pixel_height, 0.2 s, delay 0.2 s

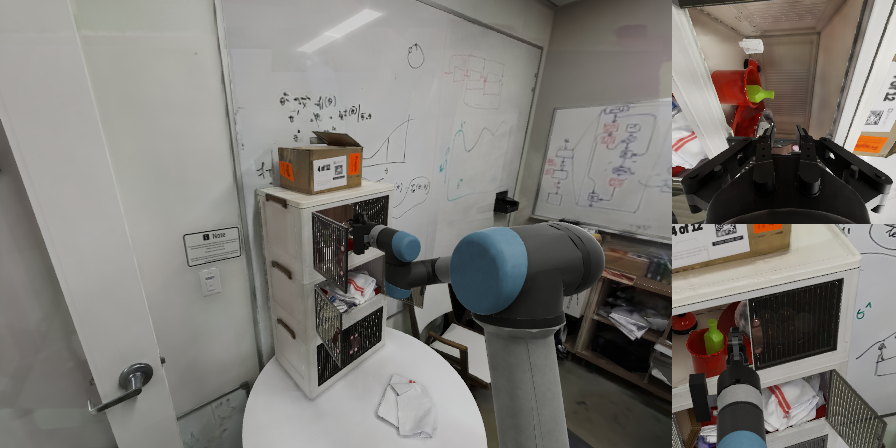R 56 308 916, -47 9 88, -4 -100 8, 34. Camera 1009, 0 31 95, 100 1 0

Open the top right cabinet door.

R353227700500501499499
